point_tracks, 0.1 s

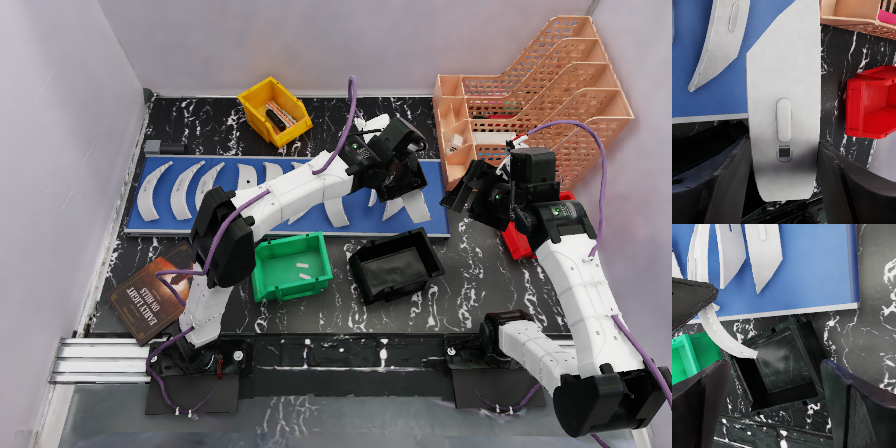R 248 -36 859, -28 -24 93, 88 32 35, 65. L 151 -79 911, 38 -10 92, 85 -36 -39, 45. Camera 946, 1 -49 -87
0: (499.5, 220.2, 0.748)
1: (444.4, 198.6, 0.845)
2: (478.0, 213.1, 0.874)
10: (393.6, 187.7, 0.801)
11: (422.8, 180.2, 0.898)
12: (394.2, 192.4, 0.924)

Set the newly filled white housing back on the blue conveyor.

0: (506.0, 214.6, 0.744)
1: (451.9, 196.9, 0.848)
2: (489.2, 207.8, 0.870)
10: (400.1, 185.0, 0.828)
11: (420.3, 183.4, 0.933)
12: (411.7, 186.7, 0.941)
